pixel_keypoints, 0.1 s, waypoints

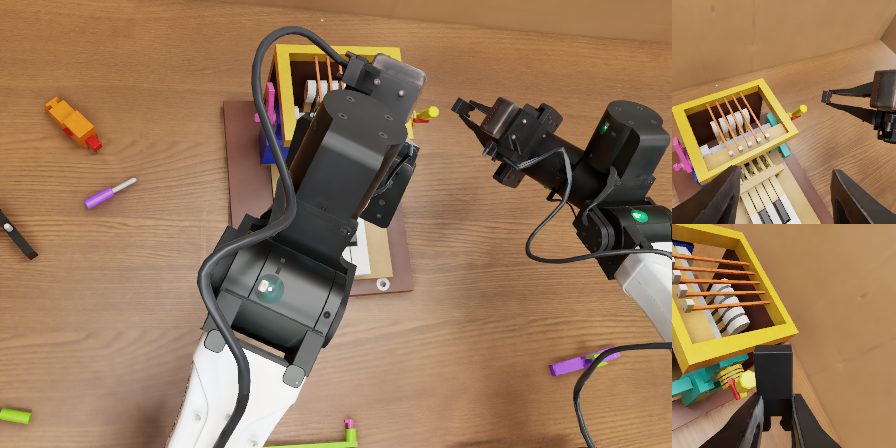R 173 -136 744, -70 -56 45, 50 -83 -25, 17. L 37 -85 561, 33 -50 80, 90 42 -11, 49. Camera 860, 23 -28 -93

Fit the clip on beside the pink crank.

R709400420610331393617308389 L498452500575390501506342501
